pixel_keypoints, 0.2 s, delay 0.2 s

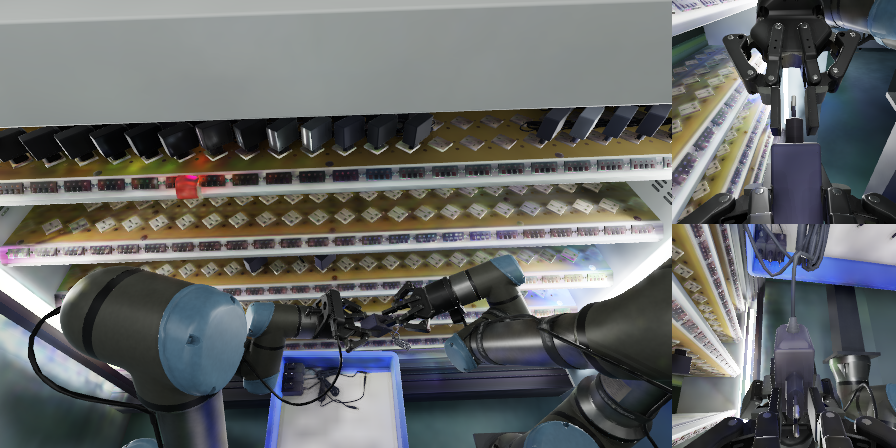R 133 236 851, -85 45 28, 16 73 -66, 24. L 97 262 872, 90 17 41, 16 74 -66, 32. Camera 948, -2 -67 -74

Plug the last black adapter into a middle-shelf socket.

R615600484568619482573639487 L496648500539657512536647488
